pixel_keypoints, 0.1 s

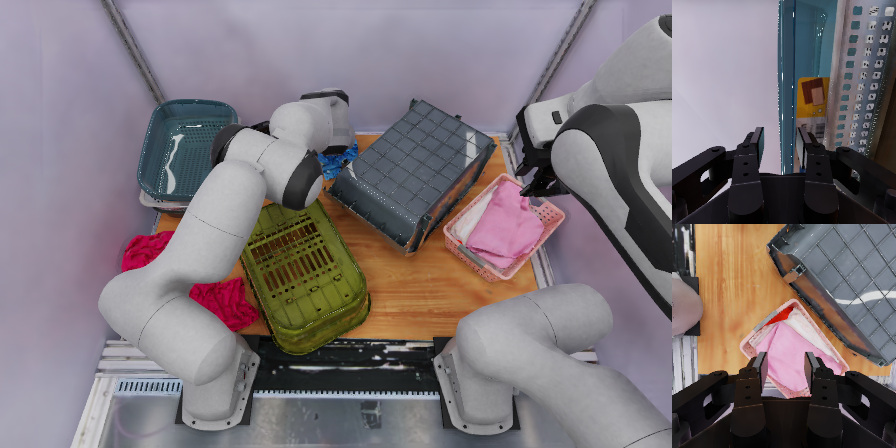R 354 -82 678, -4 36 93, -6 -93 35, 34. L -275 -244 1077, -98 8 -18, -11 53 84, 31. Camera 953, -1 -50 -86

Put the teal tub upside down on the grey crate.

R729380500693452501686417499 L446376507406388507405367501
